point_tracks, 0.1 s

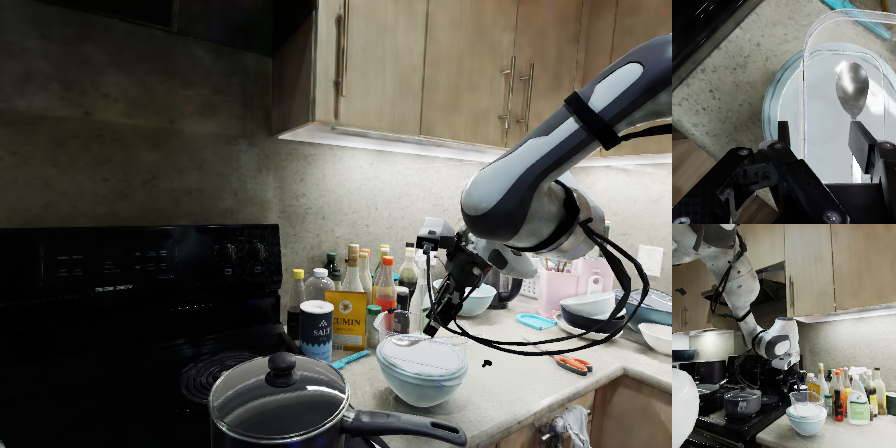R 181 187 618, -37 85 38, 34 -25 90, 48. Camera 432, 4 -99 -10
0: (463.9, 272.2, 0.573)
1: (429.9, 332.5, 0.587)
2: (432.7, 313.6, 0.649)

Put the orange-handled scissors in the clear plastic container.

0: (494.2, 257.7, 0.589)
1: (458.9, 315.3, 0.608)
2: (463.8, 300.1, 0.666)
